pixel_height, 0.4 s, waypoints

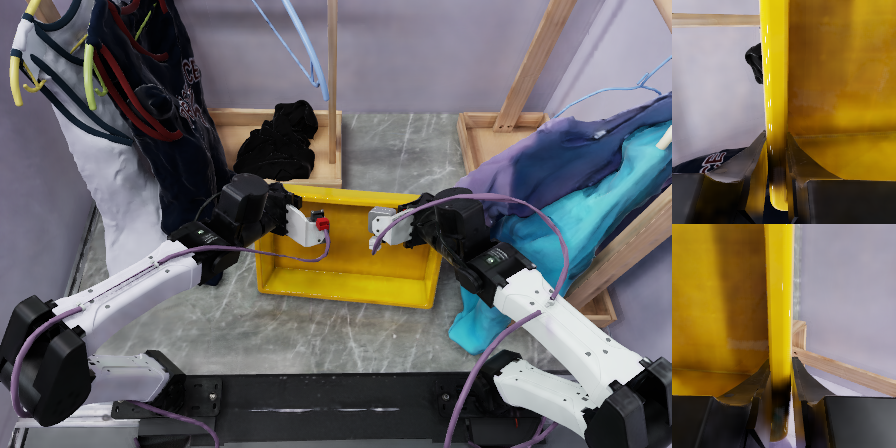R 171 739 499, -36 48 80, 1 -86 51, 13. L -104 744 524, 47 48 74, -4 85 -52, 12. Camera 963, 1 86 52, 100 -1 0

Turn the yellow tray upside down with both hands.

R427190257546500499487 L279181255546499497488
